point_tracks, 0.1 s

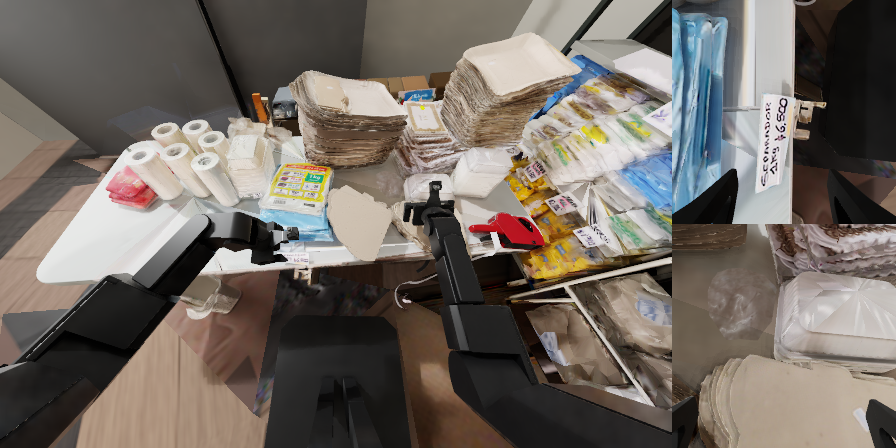R 294 -66 642, 10 -45 89, 99 -4 -13, 99. L -151 78 551, 38 38 84, 9 89 -44, 53. Base. Camera 652, 1 -51 -86
0: (435.0, 220.0, 0.536)
1: (403.9, 205.6, 0.650)
2: (440.5, 203.8, 0.634)
10: (253.6, 237.8, 0.450)
11: (283.9, 263.1, 0.535)
12: (284.8, 239.1, 0.567)
base: (0.000, 0.000, 0.000)

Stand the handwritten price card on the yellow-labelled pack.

0: (435.0, 220.0, 0.536)
1: (403.9, 205.6, 0.649)
2: (440.6, 203.7, 0.634)
10: (255.3, 238.8, 0.460)
11: (283.2, 265.6, 0.542)
12: (285.6, 241.8, 0.576)
